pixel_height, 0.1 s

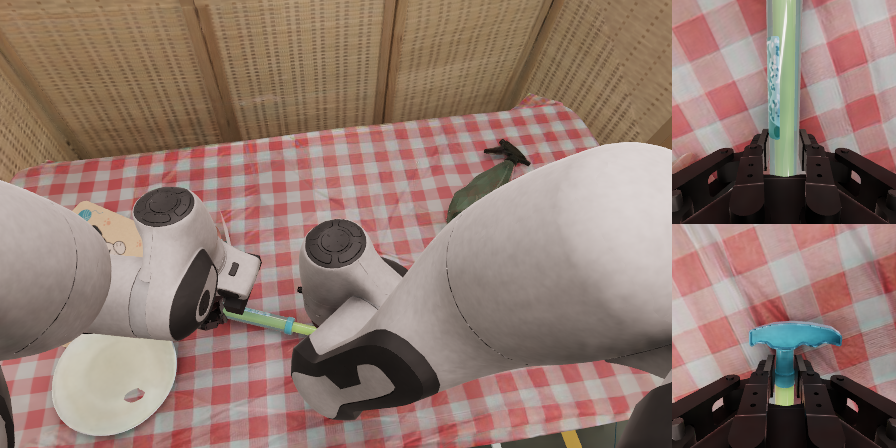R 1 745 240, 0 100 0, -23 0 -97, 17. L -200 746 287, 0 100 -1, -23 -1 -97, 25. Camera 777, 1 85 53, 100 -1 0

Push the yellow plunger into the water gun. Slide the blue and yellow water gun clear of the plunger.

R328334030500500499483 L224308029500500500475
